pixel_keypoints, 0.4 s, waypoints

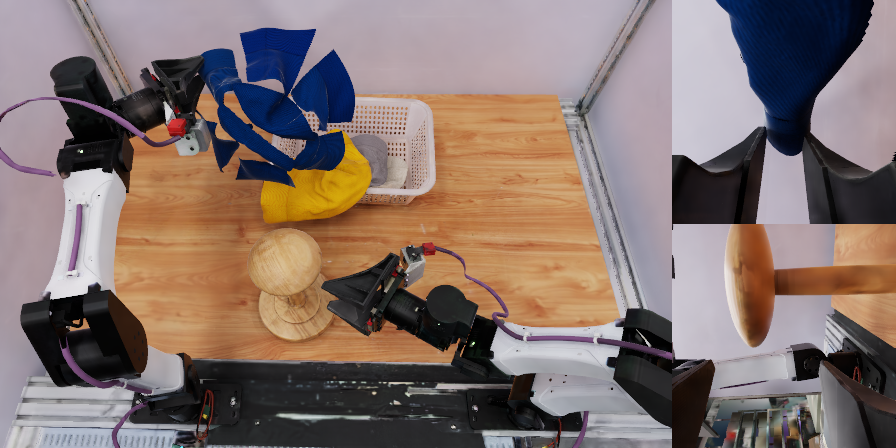R -3 115 810, -84 -43 33, 6 53 85, 78. L -218 -243 790, 80 -49 34, 7 64 76, 27. Camera 951, -2 -51 -86

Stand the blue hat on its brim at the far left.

R562654491496577484499614492 L286346524351304528346288559
